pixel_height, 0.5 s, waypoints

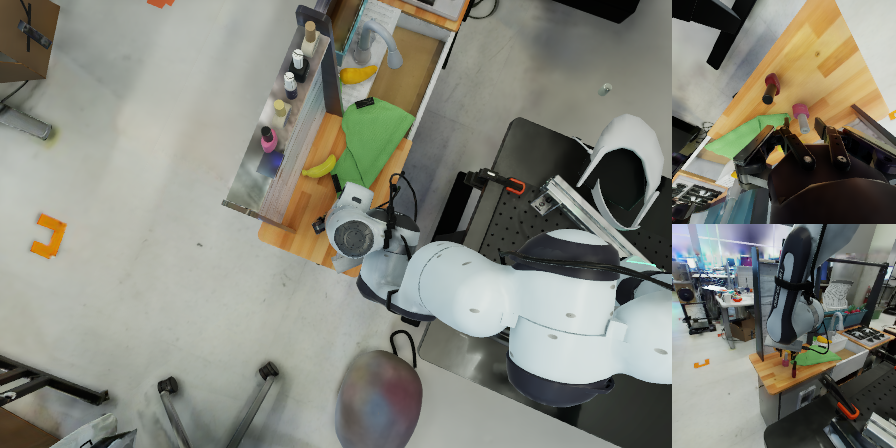R 6 1192 92, -8 97 22, -92 1 -39, 46. Camera 1259, 0 100 5, 100 0 0

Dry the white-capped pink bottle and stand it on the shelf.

R336212062501501501501
